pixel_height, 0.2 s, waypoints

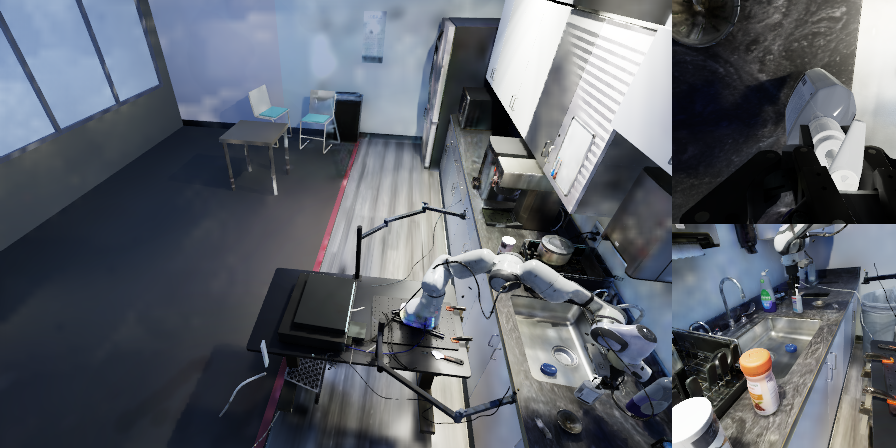R 1078 1368 703, -5 100 -1, 18 2 98, 26. Camera 1500, 0 61 79, 100 0 0

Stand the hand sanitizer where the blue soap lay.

R598386124503498495474
